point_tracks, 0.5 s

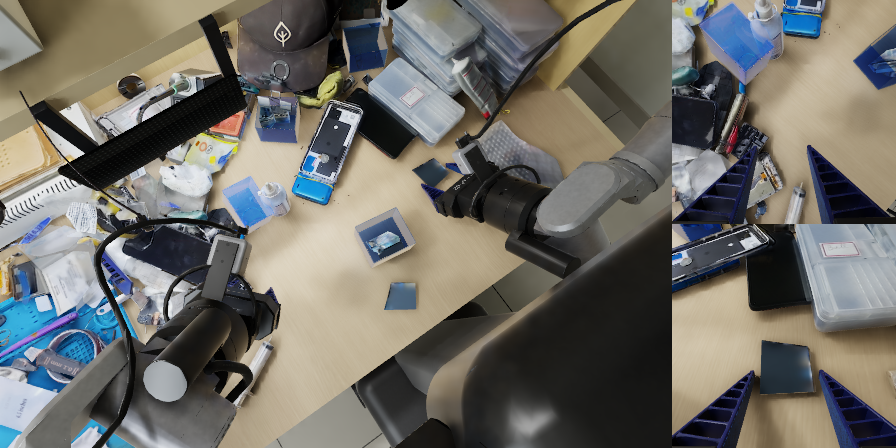R 198 -95 775, -50 -40 77, 77 -62 18, 66. L -128 98 607, 10 -24 97, 98 20 -6, 51. Camera 732, 0 -27 -96
0: (485.3, 197.1, 0.683)
1: (421.2, 188.9, 0.768)
2: (452.7, 163.0, 0.783)
10: (223.2, 325.5, 0.491)
11: (275.4, 292.4, 0.605)
12: (230.6, 282.8, 0.609)

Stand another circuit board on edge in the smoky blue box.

0: (485.5, 197.1, 0.683)
1: (426.5, 184.8, 0.770)
2: (447.9, 167.3, 0.780)
10: (223.3, 325.7, 0.491)
11: (275.3, 292.4, 0.605)
12: (230.8, 282.9, 0.609)
